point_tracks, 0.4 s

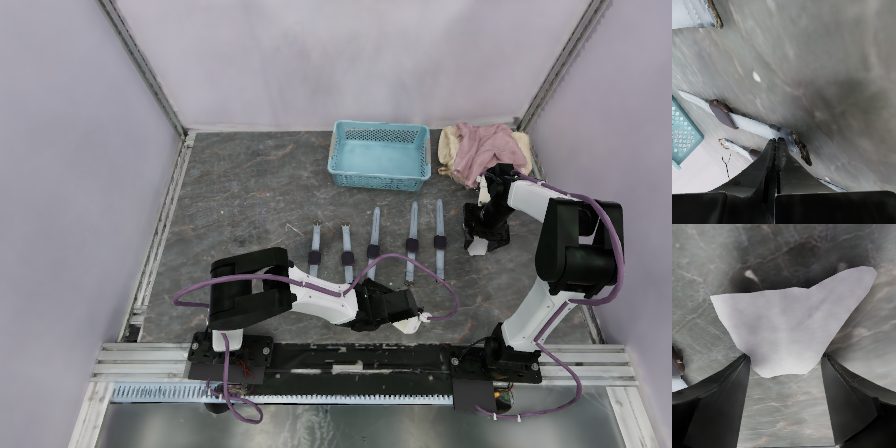R 395 55 941, 4 40 92, 99 10 -9, 58. L 97 158 889, 32 -11 94, -35 91 23, 2. Camera 869, -3 -50 -87
0: (494.6, 226.8, 0.831)
1: (463.5, 242.3, 0.944)
2: (492.3, 245.2, 0.938)
10: (361.7, 298.8, 0.776)
11: (371.3, 287.7, 0.892)
12: (374.4, 280.5, 0.887)

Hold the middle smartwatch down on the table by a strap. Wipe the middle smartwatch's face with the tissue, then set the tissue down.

0: (494.3, 243.5, 0.823)
1: (464.4, 242.0, 0.946)
2: (491.5, 244.5, 0.939)
10: (360.9, 299.5, 0.780)
11: (370.0, 289.3, 0.896)
12: (373.3, 281.8, 0.891)
